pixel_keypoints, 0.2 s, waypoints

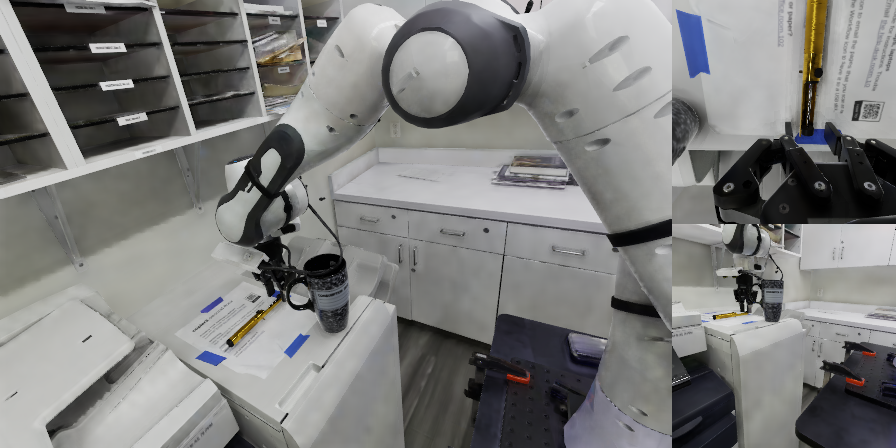R -143 173 802, 13 89 45, -84 -14 53, 44. Camera 518, -12 -89 -45

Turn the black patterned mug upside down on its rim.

R435519489454590482433579487
